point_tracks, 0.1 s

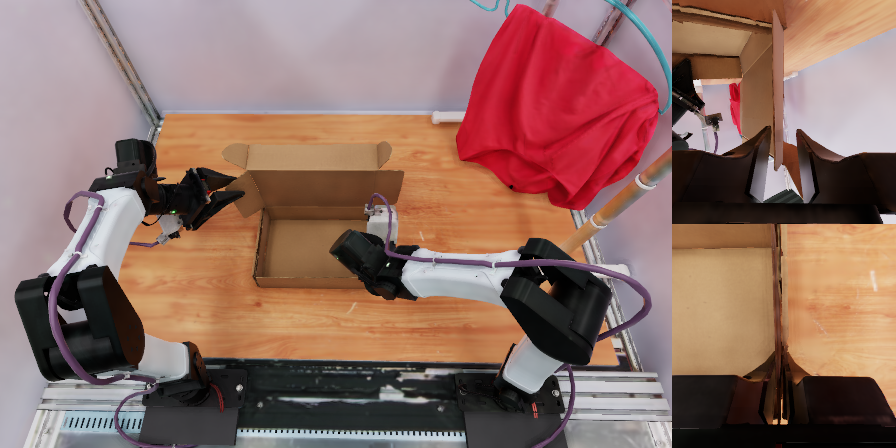R 85 87 895, 4 -24 97, 100 1 -4, 7. L -208 -71 814, 60 -4 80, -49 -81 33, 30. Camera 855, -2 -51 -86
0: (377.1, 284.1, 0.779)
1: (368.0, 263.0, 0.896)
2: (380.2, 263.2, 0.895)
10: (179.5, 187.2, 0.719)
11: (228.7, 179.6, 0.823)
12: (238.6, 198.8, 0.806)

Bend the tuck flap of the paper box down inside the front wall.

0: (377.1, 284.0, 0.779)
1: (369.6, 263.0, 0.896)
2: (378.6, 263.2, 0.895)
10: (180.2, 186.8, 0.723)
11: (229.2, 179.7, 0.827)
12: (239.1, 198.7, 0.810)
